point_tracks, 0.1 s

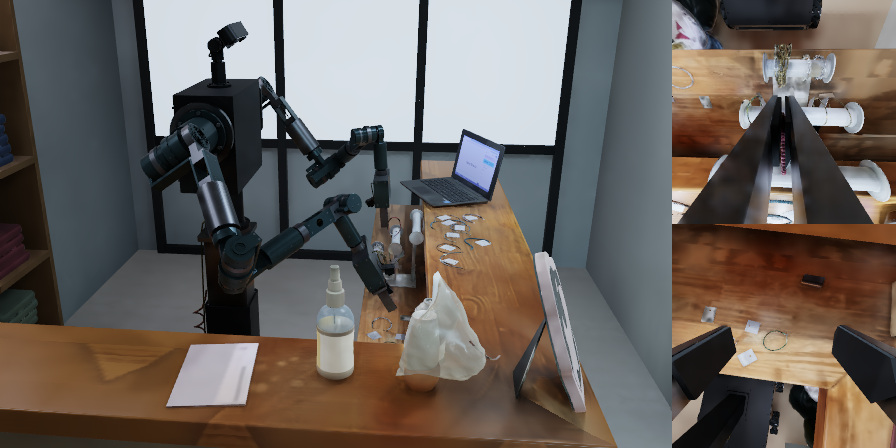R 133 187 1688, 50 81 31, 3 34 -94, 80. L 151 -4 2079, 8 95 31, 10 -32 94, 2. Camera 712, 0 -94 -34
0: (365.6, 260.3, 1.651)
1: (386.5, 289.5, 1.735)
2: (390.6, 307.0, 1.641)
10: (382.2, 185.5, 2.042)
11: (384.7, 221.6, 2.089)
12: (384.4, 223.8, 2.069)

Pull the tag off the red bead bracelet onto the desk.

0: (365.7, 260.3, 1.651)
1: (386.6, 289.6, 1.735)
2: (390.6, 307.1, 1.641)
10: (377.3, 183.9, 2.020)
11: (381.3, 221.3, 2.059)
12: (381.5, 222.9, 2.040)
